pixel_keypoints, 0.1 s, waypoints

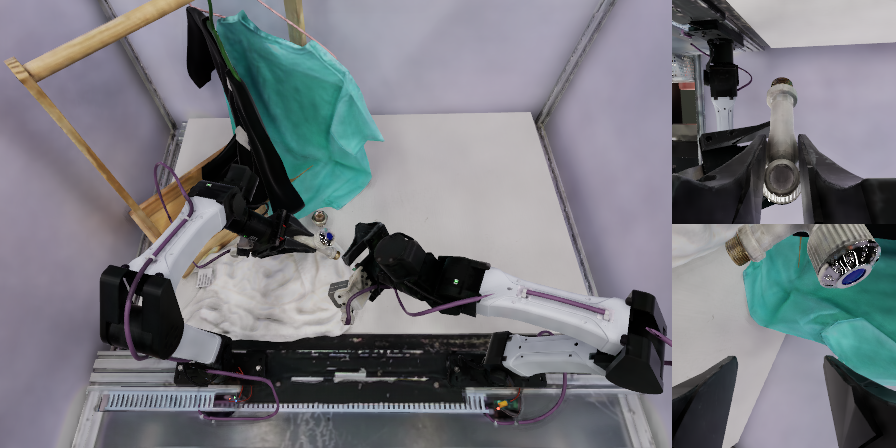R 59 36 821, -58 -20 79, -44 -74 -51, 65. L -58 43 860, 75 42 52, 14 -86 48, 23. Camera 970, -4 -49 -87

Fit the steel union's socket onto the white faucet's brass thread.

R580525561536546532530485555 L408466454468485429466503433
